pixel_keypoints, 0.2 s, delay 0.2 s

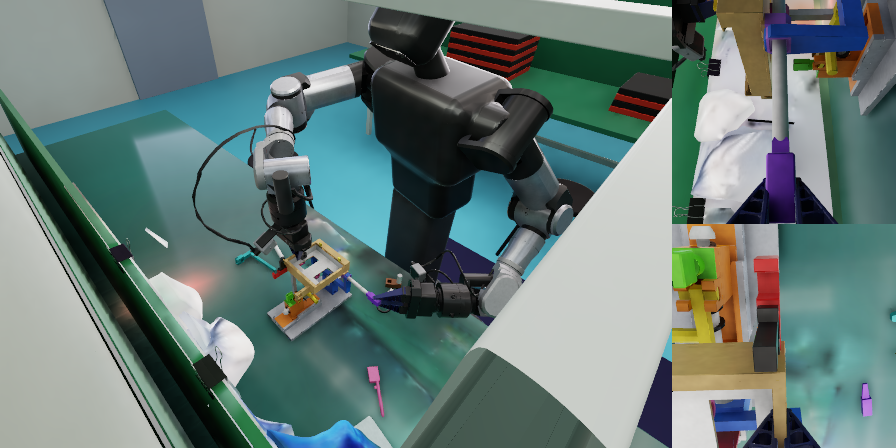R -108 91 992, 0 76 65, -68 -48 56, 6. L 102 193 918, -100 -4 5, 0 75 66, 16. Camera 871, 0 -76 -65

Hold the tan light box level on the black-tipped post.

R458500500463552502459547498 L577605519530606512531598524
